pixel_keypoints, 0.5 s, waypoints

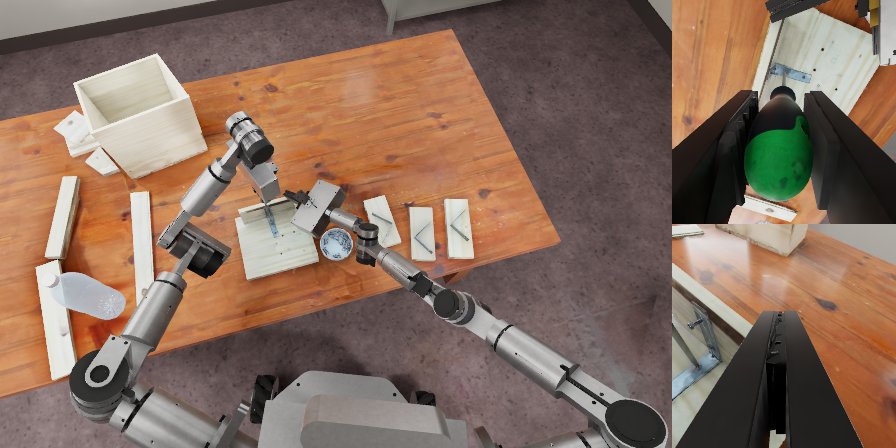R -132 -80 1182, -71 -32 62, 54 -82 19, 0. L -190 -82 1059, -2 36 93, 60 75 -28, 25. Camera 1172, 1 -38 -92

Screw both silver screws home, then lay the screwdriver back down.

R483477500452462500456454500 L417419501425458504427447499
